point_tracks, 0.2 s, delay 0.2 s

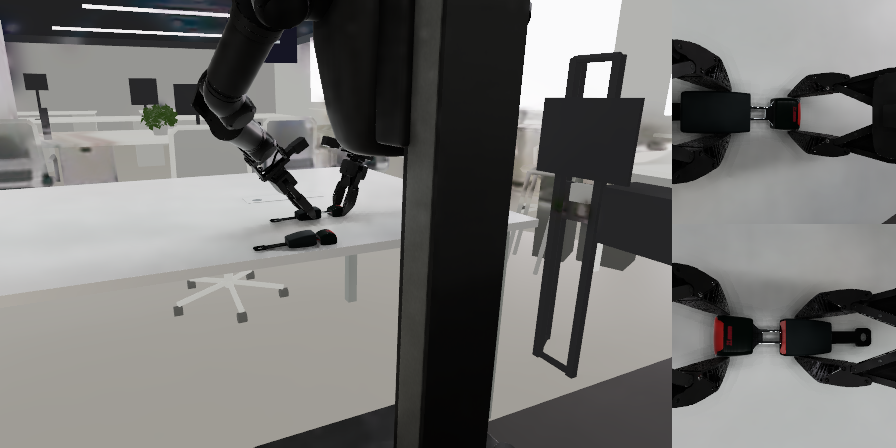R 12 -41 1483, -31 95 11, -43 -24 87, 51. L -81 -30 1442, 55 69 46, 43 24 -87, 50. Camera 373, 0 -96 -27
0: (351.7, 174.9, 1.471)
1: (344.9, 213.5, 1.453)
2: (335.1, 208.7, 1.514)
10: (286.5, 186.2, 1.387)
11: (314.4, 217.0, 1.412)
12: (305.8, 212.0, 1.473)

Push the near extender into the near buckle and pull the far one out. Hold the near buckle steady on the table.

0: (348.6, 175.3, 1.466)
1: (340.2, 213.1, 1.458)
2: (333.6, 209.9, 1.499)
10: (286.6, 186.2, 1.387)
11: (313.0, 216.1, 1.422)
12: (307.1, 212.8, 1.463)
